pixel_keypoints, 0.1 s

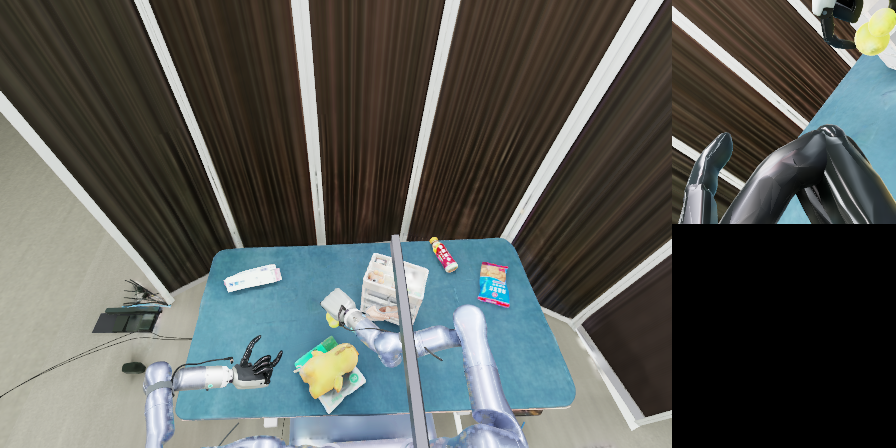R -6 307 1138, -22 69 68, -66 -63 42, 49, tips -18 90 119, -31 130 139, -33 83 83, -47 78 71, -63 78 62. L -202 372 1036, 34 -72 61, 64 65 41, 83, tips 18 77 131, 28 145 138, 35 82 82, 45 77 65, 61 80 55. Camera 1289, -3 -63 -78

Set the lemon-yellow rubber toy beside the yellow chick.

R501611510495644518492638500t500500500 L415741500445693498423670502i500501500
